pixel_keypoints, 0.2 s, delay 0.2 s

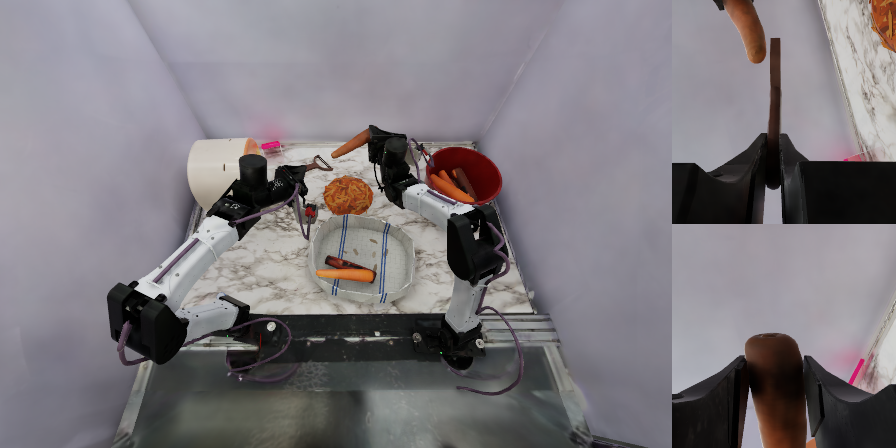R 118 -281 841, 0 -82 57, 0 57 82, 41. L -89 -144 735, 72 -36 60, -27 65 71, 10. Camera 853, 0 -49 -87

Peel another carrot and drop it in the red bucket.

R540406502537367531536375490 L436474616471443557470437563
